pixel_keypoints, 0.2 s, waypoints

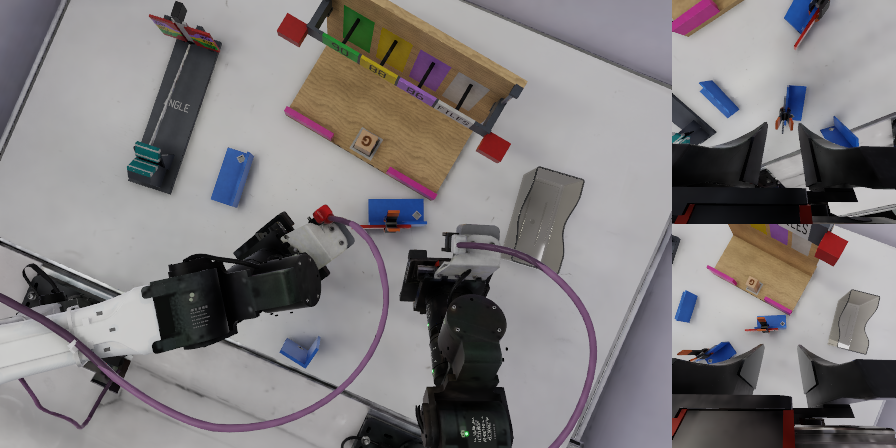R 139 44 685, 3 -76 64, 100 3 0, 54. L -78 54 733, 35 -26 90, 60 80 0, 50. Camera 865, 0 -3 -100

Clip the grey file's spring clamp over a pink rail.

R609665501571545500628549499 L397607489455597491427534493
